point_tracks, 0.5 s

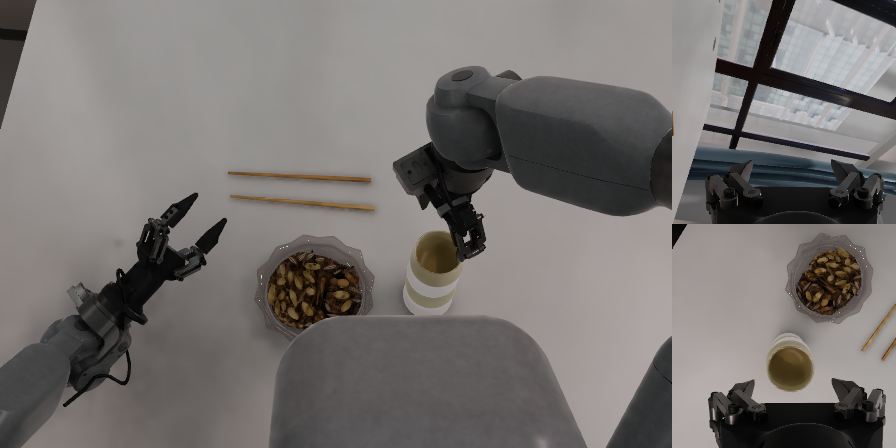R 141 12 1215, 1 41 91, -50 -79 36, 88. L -183 -21 1318, 68 -73 6, -36 -39 -85, 89. Camera 1373, 0 -42 -91
0: (451.6, 192.8, 1.105)
1: (464.5, 265.5, 1.195)
2: (420.4, 201.1, 1.234)
10: (152.4, 270.5, 1.311)
11: (191.0, 193.4, 1.271)
12: (226.7, 224.1, 1.364)

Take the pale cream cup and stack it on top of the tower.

done
